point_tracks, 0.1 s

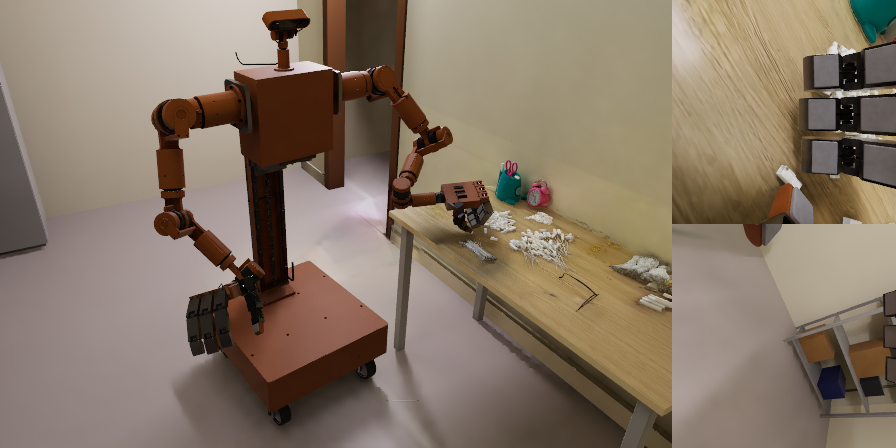R -260 312 1470, 46 89 4, 71 -39 59, 114, tips -129 -30 147, -226 -162 111, -205 -196 107, -176 -221 95. L 526 13 2025, -1 83 56, 65 -42 64, 23, tips -135 66 123, -120 93 121, -96 119 121, -72 142 109. Base. Camera 987, 0 -88 -47
0: (223.9, 297.4, 1.466)
1: (224.0, 347.6, 1.431)
2: (262.6, 323.0, 1.510)
3: (-0.129, -0.030, 0.147)
4: (-0.226, -0.162, 0.111)
5: (-0.205, -0.196, 0.107)
6: (-0.176, -0.221, 0.095)
10: (476.5, 200.9, 1.958)
11: (474.2, 225.0, 2.039)
12: (468.8, 229.8, 2.011)
13: (-0.135, 0.066, 0.123)
14: (-0.120, 0.093, 0.121)
15: (-0.096, 0.119, 0.121)
16: (-0.072, 0.142, 0.109)
base: (0.000, 0.000, 0.000)

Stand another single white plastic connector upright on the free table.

0: (224.0, 297.4, 1.466)
1: (224.1, 347.6, 1.431)
2: (262.7, 323.0, 1.510)
4: (-0.225, -0.162, 0.112)
10: (475.9, 202.6, 1.965)
11: (473.7, 226.6, 2.045)
12: (468.4, 231.3, 2.018)
13: (-0.135, 0.065, 0.123)
14: (-0.120, 0.092, 0.120)
16: (-0.073, 0.143, 0.109)
